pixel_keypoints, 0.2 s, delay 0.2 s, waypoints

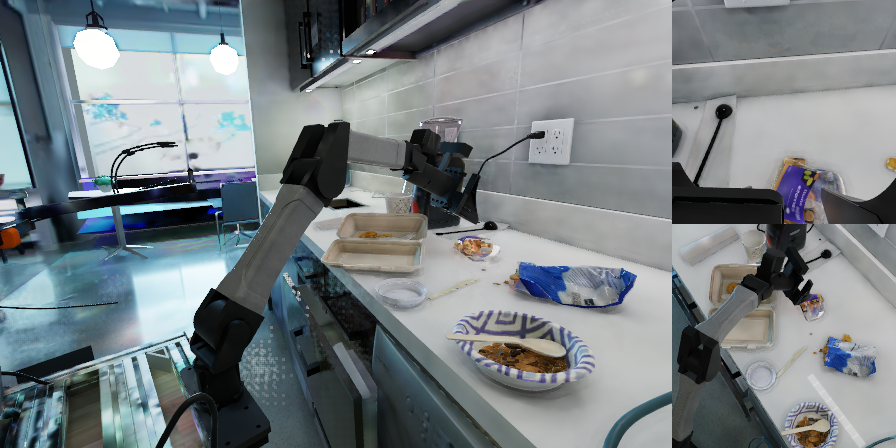R 318 -18 830, 88 37 30, 22 25 -94, 74. Camera 283, -4 -97 -23

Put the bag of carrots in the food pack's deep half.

R594466501624486495644499504
